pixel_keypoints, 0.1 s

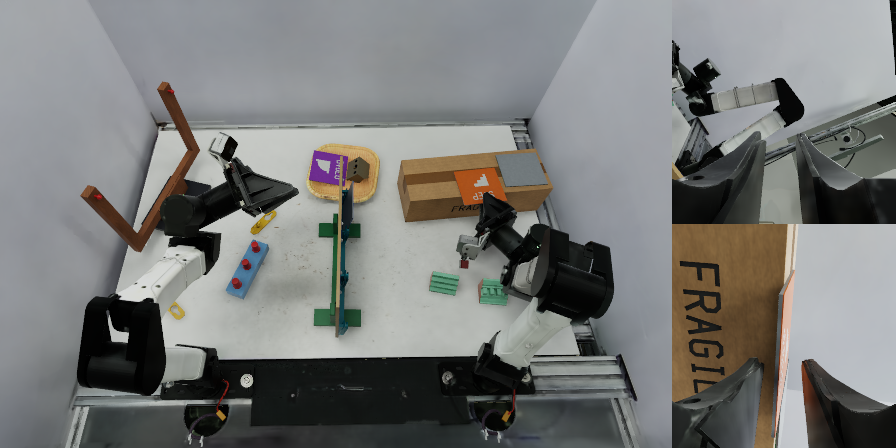R 366 -53 1008, -52 -67 53, -7 -59 -81, 26. L -89 -66 748, 89 -44 -8, -17 -18 -97, 23. Camera 959, -2 -51 -86

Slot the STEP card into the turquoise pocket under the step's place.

R684517504646475501649459508 L395489500448442496455452504
